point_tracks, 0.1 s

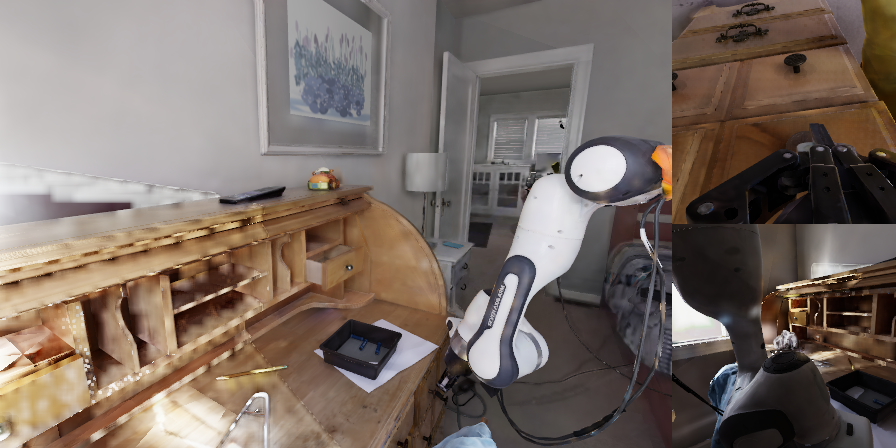R 280 455 877, -24 86 44, -67 18 -72, 0. Camera 537, -1 -98 -21
0: (458.5, 363.3, 0.824)
1: (441.9, 391.5, 0.884)
2: (438.6, 395.6, 0.870)

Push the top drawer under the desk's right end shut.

0: (453.5, 363.1, 0.840)
1: (437.8, 390.4, 0.901)
2: (434.4, 394.4, 0.887)
